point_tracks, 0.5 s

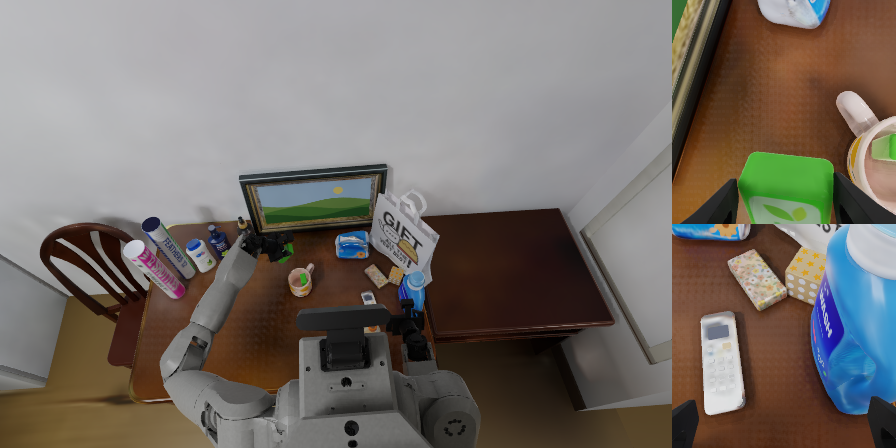R 241 330 1335, -6 -29 95, 100 -6 5, 89. L -199 101 1470, 53 13 84, 36 86 -36, 49. Camera 1476, -2 -55 -83
0: (409.3, 331.8, 1.220)
1: (386.5, 314.0, 1.332)
2: (415.6, 312.0, 1.337)
10: (266.9, 246.4, 1.369)
11: (289.9, 256.2, 1.457)
12: (284.7, 241.3, 1.482)

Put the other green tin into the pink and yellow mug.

10: (267.8, 259.5, 1.337)
11: (295.1, 264.6, 1.413)
12: (290.9, 252.6, 1.434)
